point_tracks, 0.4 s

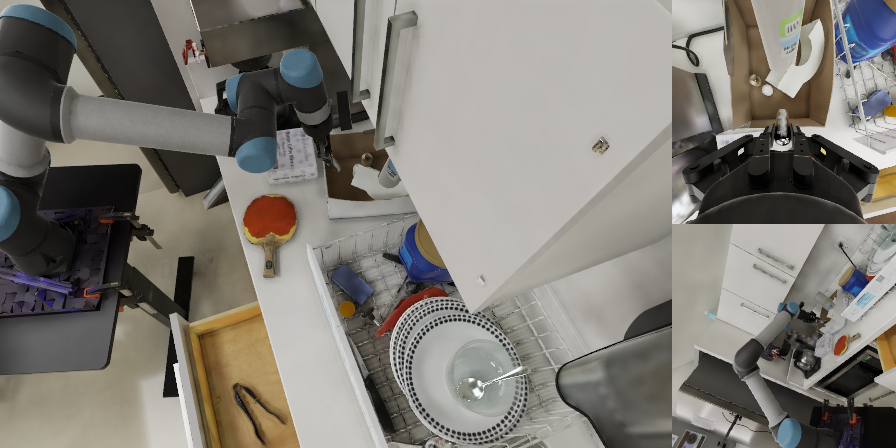R -22 -180 1087, 17 44 89, 7 89 -45, 24. Camera 1076, 0 -46 -89
0: (317.7, 122.1, 0.981)
1: (326.8, 145.6, 1.097)
2: (327.9, 160.0, 1.077)

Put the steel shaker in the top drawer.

0: (310.8, 114.5, 0.954)
1: (323.8, 142.9, 1.064)
2: (324.3, 149.7, 1.054)
